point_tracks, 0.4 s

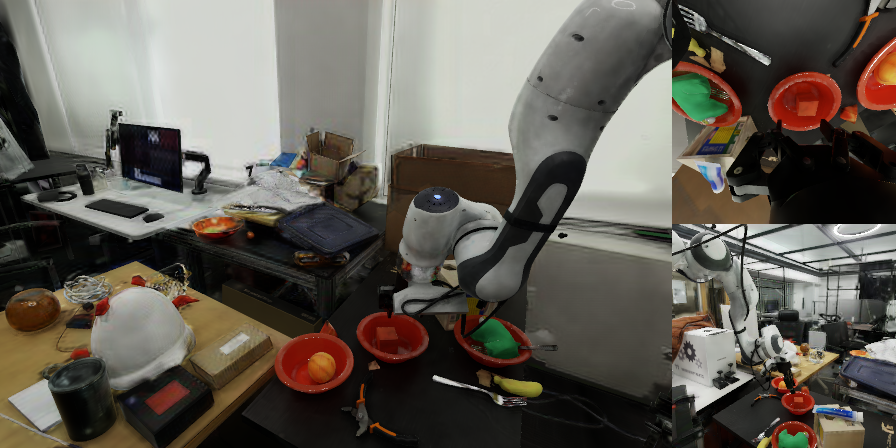R 160 209 791, -2 73 68, -100 1 -3, 70. Camera 611, 1 -93 -37
0: (413.2, 281.5, 0.710)
1: (423.5, 312.9, 0.793)
2: (385.4, 313.6, 0.790)

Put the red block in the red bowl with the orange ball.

0: (405.1, 290.7, 0.714)
1: (415.2, 318.6, 0.802)
2: (377.5, 319.4, 0.798)
